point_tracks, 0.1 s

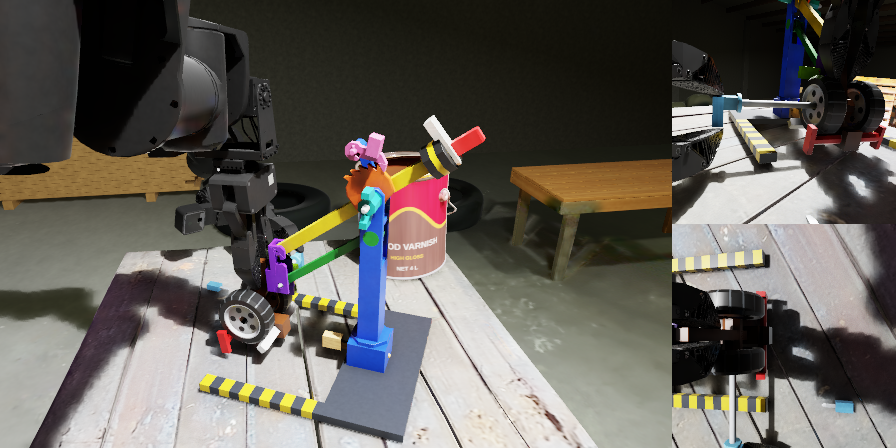R -110 78 700, 6 91 41, 32 -40 86, 12. L -68 59 861, 64 47 -61, -19 87 46, 34. Camera 467, 0 -91 -41
0: (246.4, 199.9, 0.651)
1: (252.8, 284.9, 0.686)
2: (263.1, 273.5, 0.714)
10: (259.1, 225.8, 0.935)
11: (294.3, 271.0, 0.874)
12: (299.2, 245.0, 0.849)

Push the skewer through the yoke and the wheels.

0: (246.4, 200.2, 0.651)
1: (254.8, 282.9, 0.691)
2: (261.3, 275.8, 0.709)
10: (257.5, 226.7, 0.931)
11: (294.1, 264.3, 0.862)
12: (295.9, 254.6, 0.853)
